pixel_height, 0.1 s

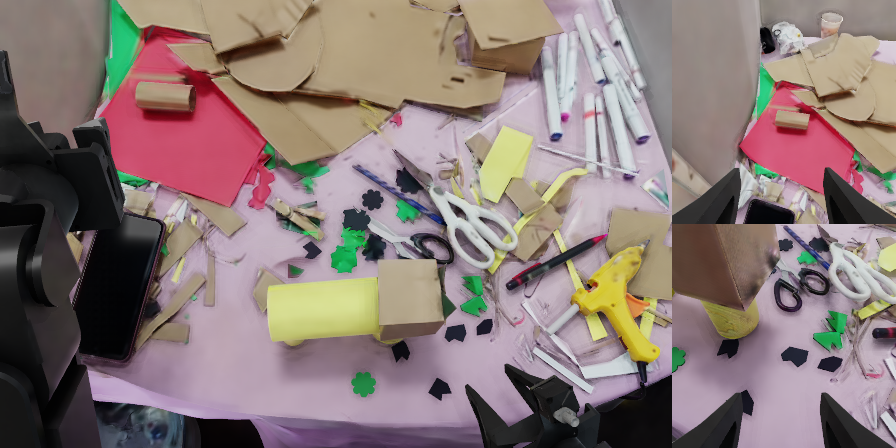R 182 590 67, -37 53 76, 90 -1 44, 45. L -204 400 243, -9 49 87, 99 0 10, 49. Camera 657, 3 92 38, 100 -3 0

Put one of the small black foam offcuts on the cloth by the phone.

R495386068500500500501 L071134255499500500501
